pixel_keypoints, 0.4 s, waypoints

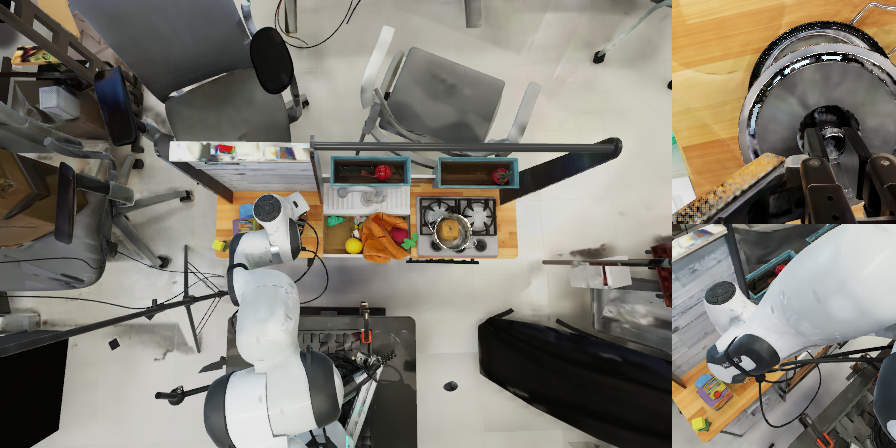R -162 -4 1115, 1 10 100, -98 -21 3, 16. Camera 1308, 0 -10 -99

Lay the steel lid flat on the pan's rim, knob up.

R447487506456495506450493505
